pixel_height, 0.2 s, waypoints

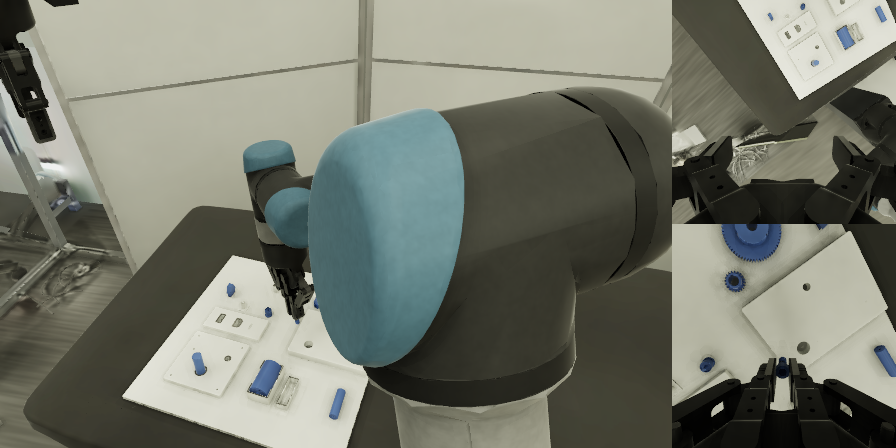R -74 611 575, 9 99 -12, 59 -15 -79, 11. L -365 236 523, -1 100 -1, 63 0 -78, 85. Camera 700, 0 60 80, 100 0 0

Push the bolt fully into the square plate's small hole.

R231333064490485492489 L036123464
